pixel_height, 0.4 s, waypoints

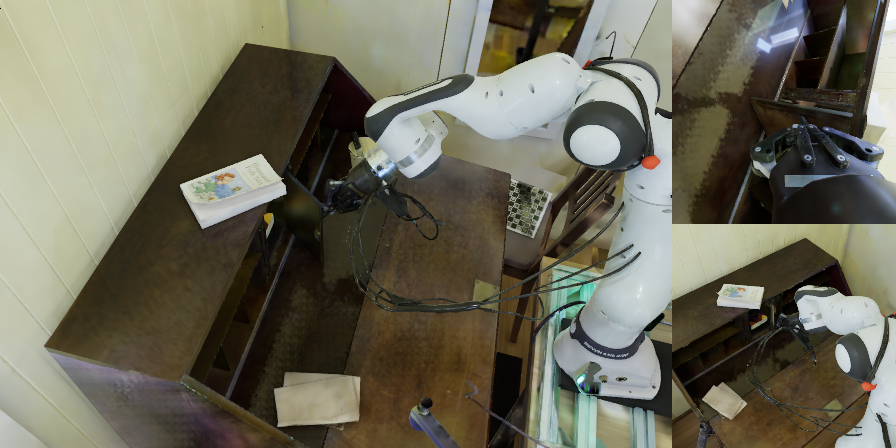R -34 984 849, -75 61 -26, -58 -79 -19, 0. Camera 1137, 0 77 64, 100 0 0

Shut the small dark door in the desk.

R299226135499507505500
